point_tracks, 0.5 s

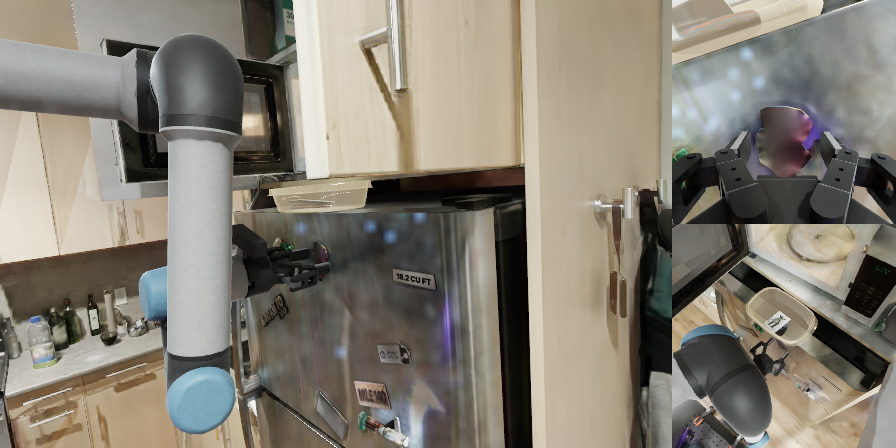R -44 72 738, 78 -11 62, 62 32 -72, 62. Camera -29, -8 -99 -10
0: (257.5, 272.8, 0.664)
1: (301.5, 253.2, 0.768)
2: (325.8, 269.6, 0.709)

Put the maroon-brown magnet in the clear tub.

0: (258.0, 271.8, 0.665)
1: (307.5, 255.7, 0.754)
2: (319.6, 263.9, 0.725)
